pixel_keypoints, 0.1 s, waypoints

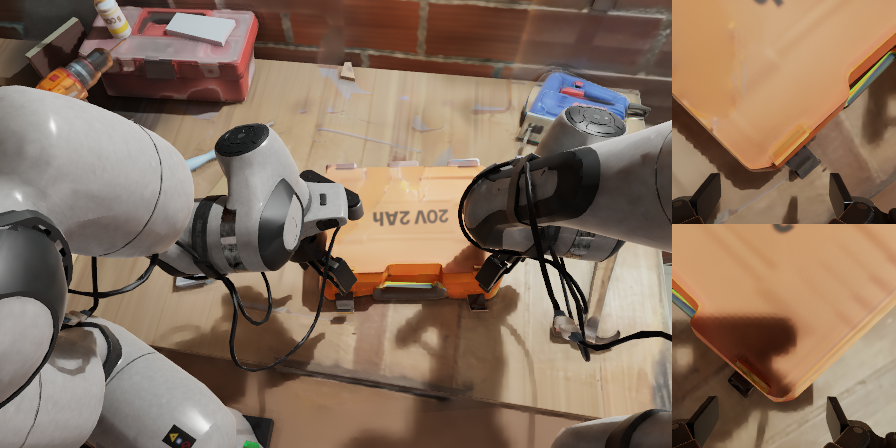R 277 83 912, -6 57 82, 75 -51 42, 89. L -15 94 929, 28 56 78, 72 42 -56, 90. Camera 915, -8 -52 -85

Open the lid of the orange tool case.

R679526535634611529676558532 L473536535515613532474571528
